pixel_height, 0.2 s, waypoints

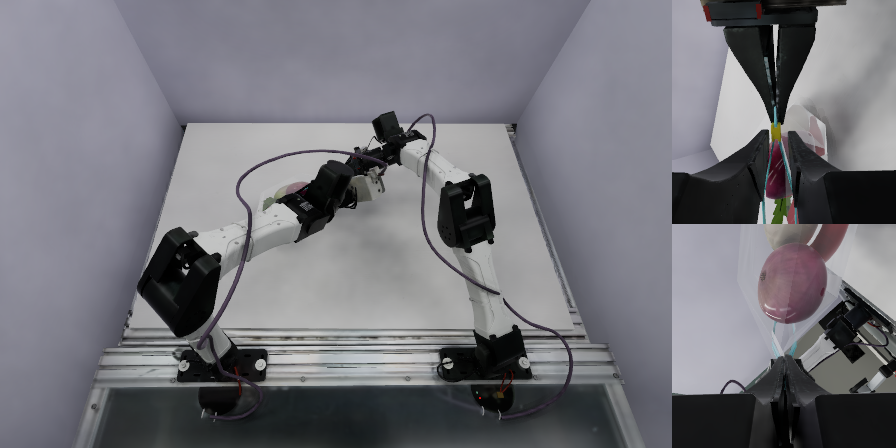R -9 707 548, -92 34 -18, 38 72 -58, 2. L -19 690 519, 23 54 81, 37 72 -58, 17. Camera 856, 0 86 50, 100 0 0

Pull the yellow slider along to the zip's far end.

R333179148500500500498 L330184167501501499509
